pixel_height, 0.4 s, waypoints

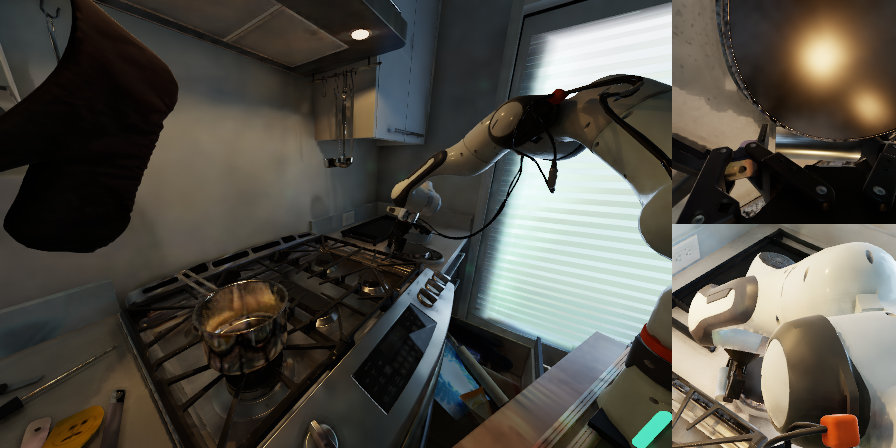R 244 416 931, -32 95 0, 2 1 -100, 89. Camera 426, 0 29 96, 100 0 0

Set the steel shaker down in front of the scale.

R390254011499500498500
